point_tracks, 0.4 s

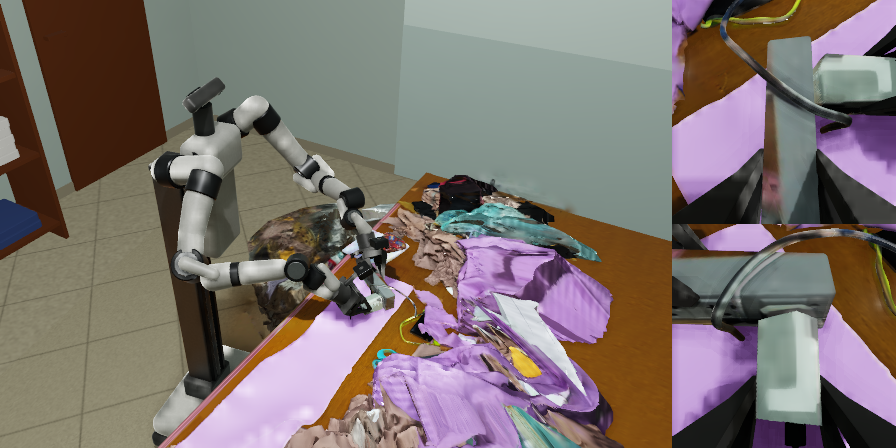R 80 227 1758, 67 38 63, 42 50 -75, 37. L 119 159 1818, 25 95 -16, -92 19 -33, 30. Camera 1207, 0 -83 -56
0: (335.9, 291.3, 1.682)
1: (360.0, 298.8, 1.780)
2: (369.3, 310.9, 1.737)
10: (366.2, 239.1, 1.838)
11: (369.2, 280.5, 1.810)
12: (384.7, 276.7, 1.826)

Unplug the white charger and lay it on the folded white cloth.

0: (322.8, 292.6, 1.664)
1: (350.3, 303.6, 1.749)
2: (353.6, 307.9, 1.734)
10: (366.9, 239.6, 1.846)
11: (375.6, 279.5, 1.828)
12: (381.7, 277.8, 1.834)
